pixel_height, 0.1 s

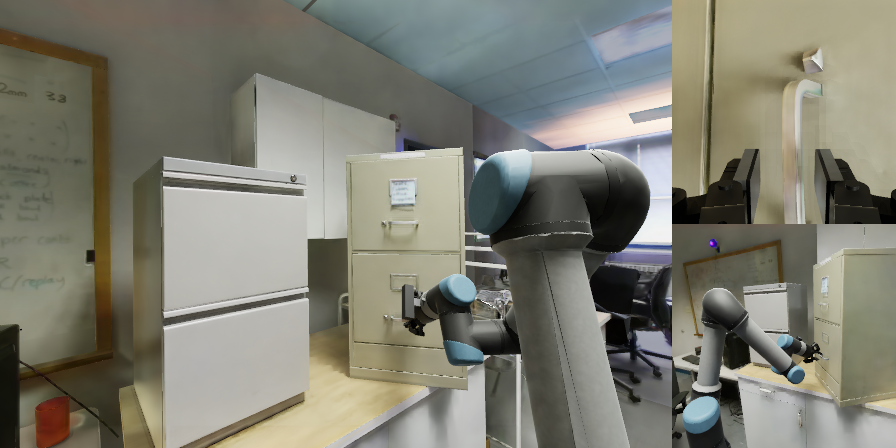R 223 296 933, -22 50 84, 13 -84 53, 27. Camera 529, 0 -1 100, 100 2 0

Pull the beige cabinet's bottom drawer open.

R406320227500500500499
